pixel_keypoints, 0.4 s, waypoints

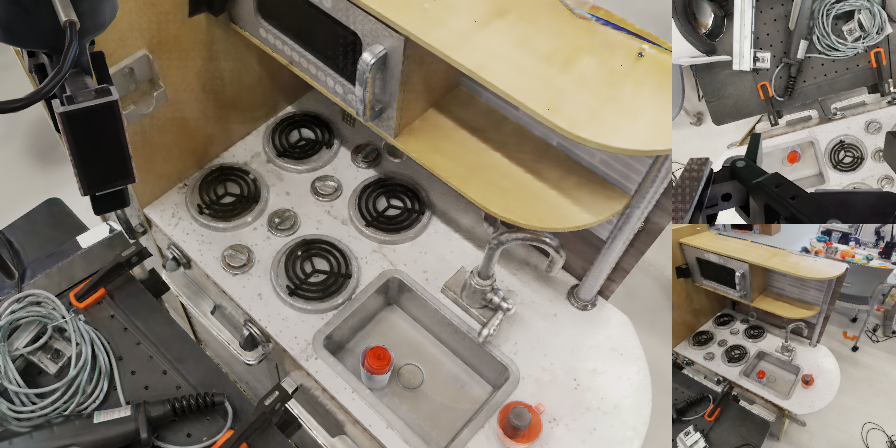R -166 -39 458, -10 67 74, -49 -68 55, 87. Camera 898, 0 -56 -83

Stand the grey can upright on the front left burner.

R272240557329529557282387543
